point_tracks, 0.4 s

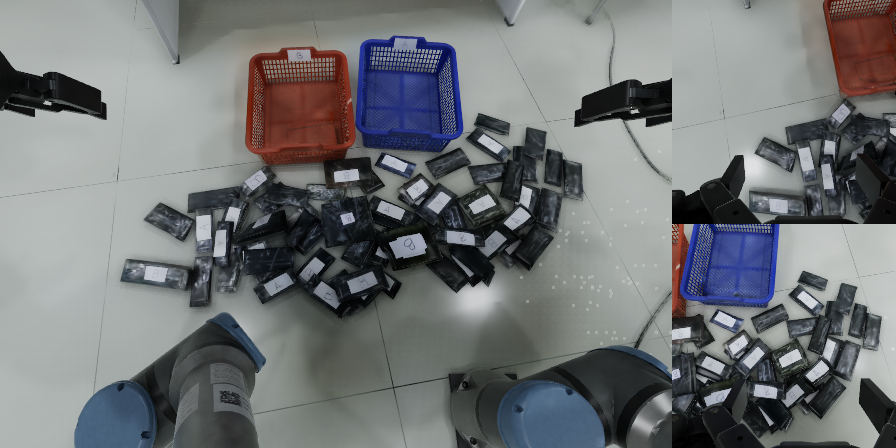R 365 -139 437, 1 -6 100, 100 1 -1, 88. L -353 -150 437, -2 -7 100, 100 3 2, 88. Camera 753, 0 -41 -91
0: (714.0, 87.3, 0.317)
1: (570.4, 119.3, 0.438)
2: (652.2, 119.5, 0.436)
10: (-28.9, 76.4, 0.317)
11: (110.7, 112.4, 0.438)
12: (28.3, 109.1, 0.436)

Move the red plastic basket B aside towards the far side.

10: (76.4, 52.0, 0.410)
11: (167.9, 95.3, 0.529)
12: (105.9, 96.6, 0.531)
